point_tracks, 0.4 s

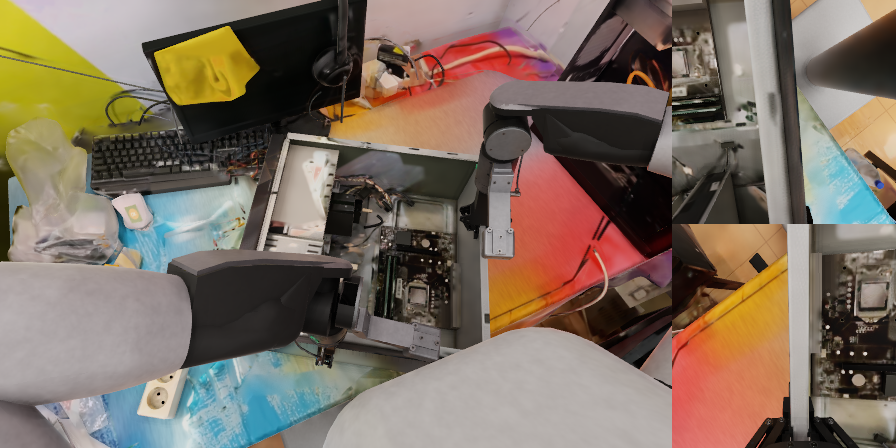R 283 18 745, 16 59 79, -96 -7 25, 10. L -11 207 656, 0 46 89, -19 87 -45, 18. Camera 832, 0 -45 -89
0: (490.6, 192.9, 0.650)
1: (488.9, 233.6, 0.741)
2: (472.8, 232.4, 0.749)
10: (328.6, 329.1, 0.550)
11: (327.7, 355.5, 0.648)
12: (332.0, 333.4, 0.665)

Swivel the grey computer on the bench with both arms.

0: (495.8, 204.3, 0.639)
1: (490.4, 246.0, 0.729)
2: (479.4, 244.2, 0.735)
10: (313.5, 314.1, 0.555)
11: (315.2, 334.8, 0.659)
12: (318.8, 323.5, 0.667)
